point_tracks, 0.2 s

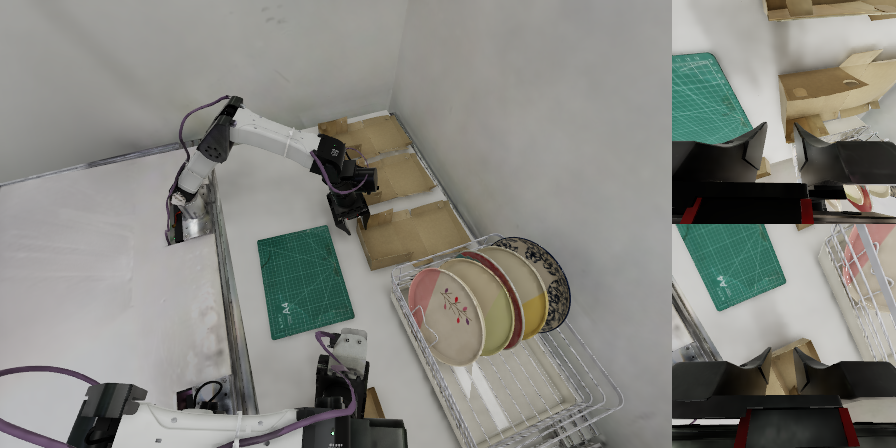R 11 301 601, 10 -18 98, 99 12 -8, 35. L 55 7 875, 24 48 84, 94 -33 -7, 44. Camera 825, 0 -54 -84
0: (335.5, 432.0, 0.484)
1: (327.7, 378.1, 0.603)
2: (356.2, 382.7, 0.599)
10: (346.7, 203.6, 0.774)
11: (366.4, 222.8, 0.872)
12: (344.9, 230.4, 0.877)

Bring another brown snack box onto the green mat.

0: (335.6, 432.1, 0.483)
1: (327.6, 378.1, 0.603)
2: (356.5, 382.7, 0.599)
10: (348.9, 207.7, 0.787)
11: (368.7, 225.3, 0.886)
12: (347.6, 233.3, 0.891)
